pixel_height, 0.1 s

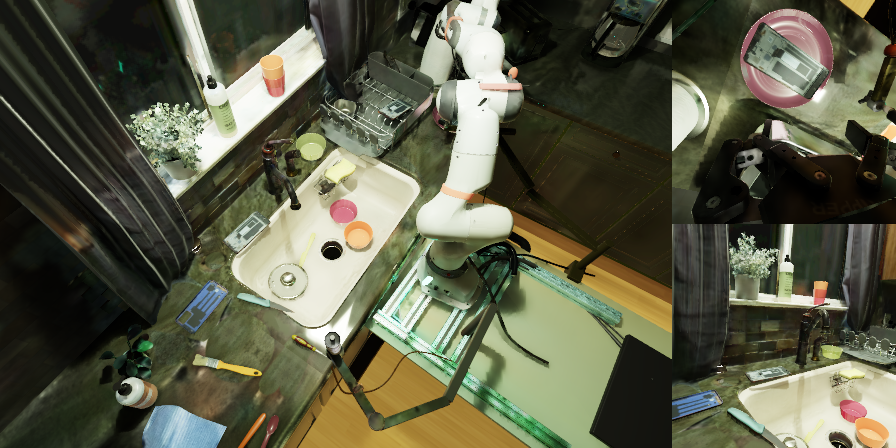R 463 998 1257, -10 99 -9, -15 -10 -98, 88. Camera 1182, 0 85 52, 100 0 0

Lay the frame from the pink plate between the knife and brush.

R458086169504471497501
